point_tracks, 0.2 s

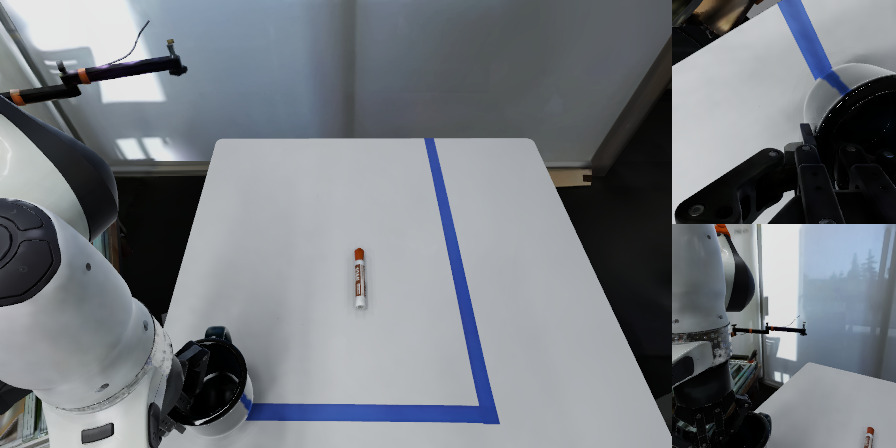R -183 227 475, -1 62 78, 50 -68 54, 12. Camera 631, 0 -63 -78
0: (142.1, 386.2, 0.381)
1: (169.6, 431.1, 0.466)
2: (189.3, 405.2, 0.484)

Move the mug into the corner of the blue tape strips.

0: (143.6, 386.3, 0.380)
1: (175.4, 426.5, 0.469)
2: (187.8, 410.2, 0.480)
